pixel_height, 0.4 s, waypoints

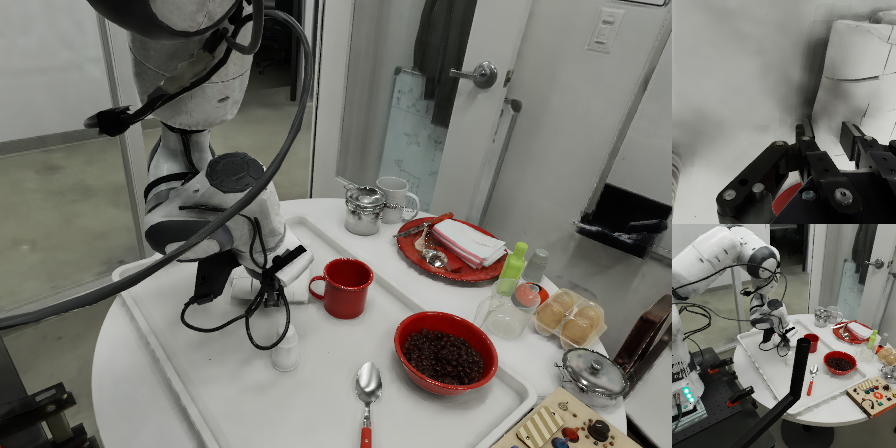R -58 548 637, 14 91 39, -12 -37 92, 26. Camera 576, 5 52 85, 100 -9 0

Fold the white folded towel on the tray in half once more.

R277292034500501501474
